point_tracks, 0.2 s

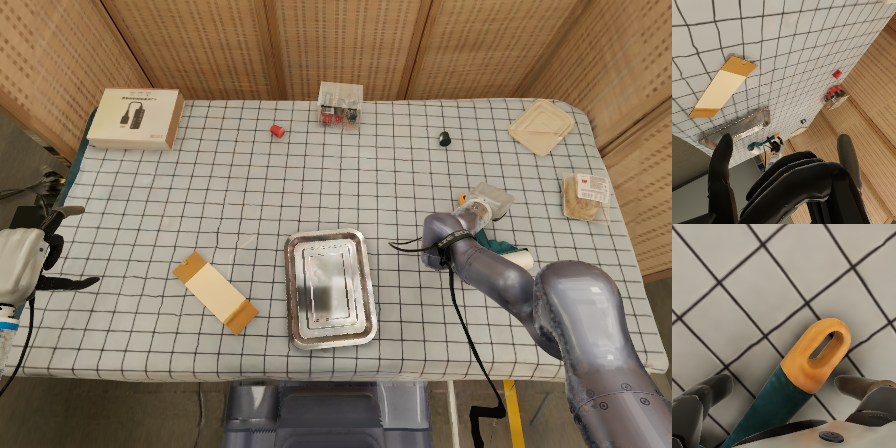R 323 -18 802, -9 34 94, 65 -69 31, 73, tips -6 83 132, -15 140 142, -25 79 102, -36 78 79, -53 79 71. L -418 38 554, 67 -17 72, -14 -98 -10, 101, tips 44 65 135, 55 155 135, 54 77 86, 61 79 67, 72 81 52. Camera 732, 2 -40 -92
0: (497.3, 195.7, 0.689)
1: (459.9, 229.7, 0.787)
2: (480.2, 203.4, 0.816)
3: (-0.006, 0.083, 0.132)
4: (-0.015, 0.140, 0.142)
5: (-0.025, 0.079, 0.102)
6: (-0.036, 0.078, 0.079)
7: (-0.053, 0.079, 0.071)
10: (-19.2, 265.7, 0.467)
11: (76.7, 210.8, 0.547)
12: (92.6, 281.9, 0.560)
13: (0.044, 0.065, 0.135)
14: (0.055, 0.155, 0.135)
15: (0.054, 0.077, 0.086)
16: (0.061, 0.079, 0.067)
17: (0.072, 0.081, 0.052)

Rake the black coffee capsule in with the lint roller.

0: (496.1, 195.3, 0.687)
1: (458.6, 230.2, 0.785)
2: (480.2, 202.3, 0.815)
3: (-0.006, 0.083, 0.131)
